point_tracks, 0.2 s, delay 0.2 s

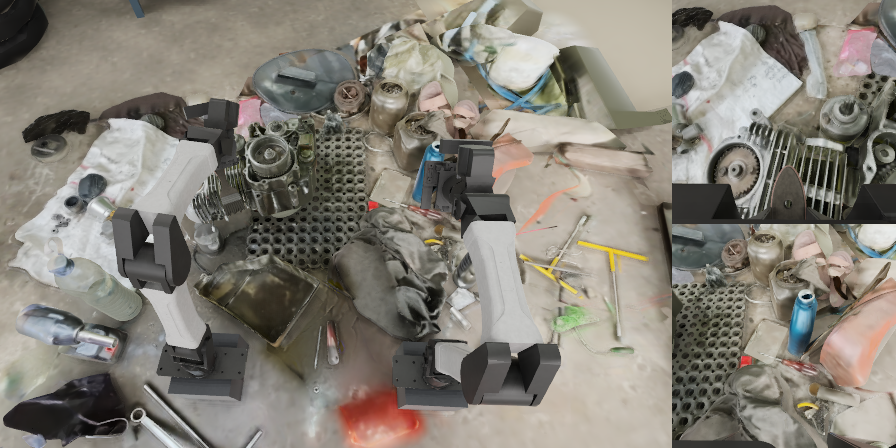R 240 -56 855, 2 -32 95, 100 3 -1, 73. L -302 -150 974, -40 -16 90, 89 -31 34, 26. Camera 1073, 1 -49 -87
0: (458.0, 214.7, 0.742)
1: (422.2, 198.3, 0.856)
2: (463.6, 199.7, 0.855)
10: (224.4, 166.5, 0.866)
11: (226.6, 163.1, 0.981)
12: (208.7, 167.8, 0.966)

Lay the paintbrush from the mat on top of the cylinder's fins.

0: (458.0, 214.6, 0.742)
1: (422.2, 198.4, 0.856)
2: (463.6, 199.8, 0.855)
10: (221.5, 151.4, 0.901)
11: (223.1, 149.9, 1.015)
12: (215.5, 151.3, 1.009)
